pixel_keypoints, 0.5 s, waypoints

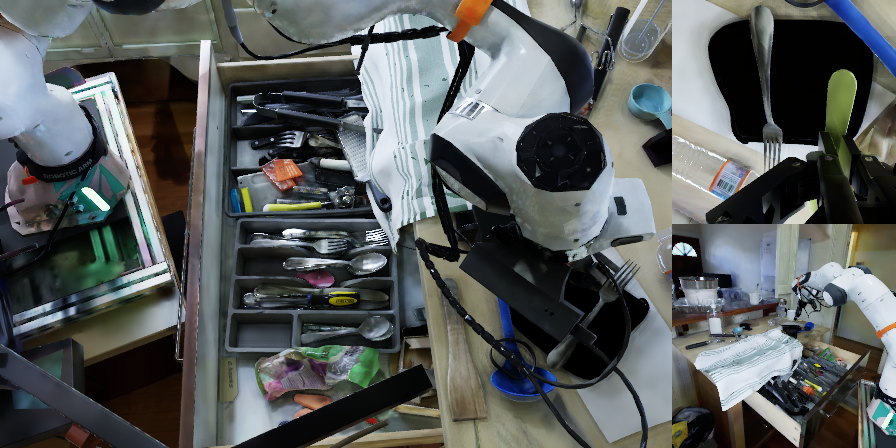R 300 61 752, 34 36 87, -67 -55 49, 11. Camera 808, 0 -46 -89

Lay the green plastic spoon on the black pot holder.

R718564569721604566710592557
